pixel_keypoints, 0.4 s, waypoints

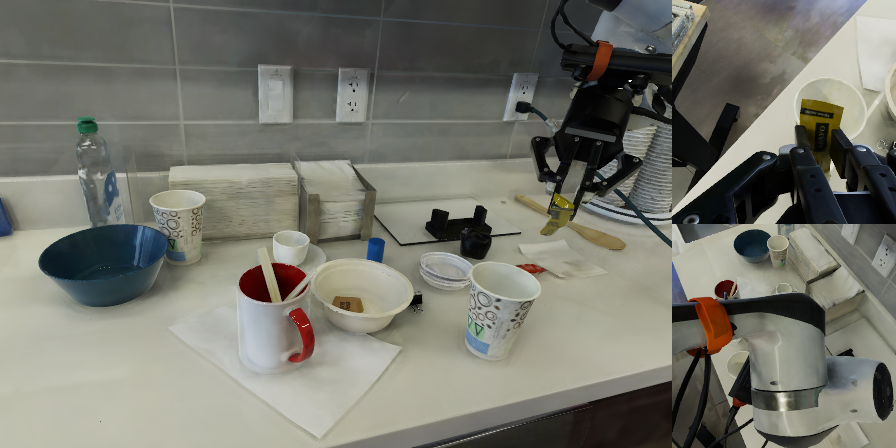R 295 -23 549, -43 88 -19, -84 -31 45, 21. Camera 407, 7 -90 -44

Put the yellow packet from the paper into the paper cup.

R712384470696500438673491428
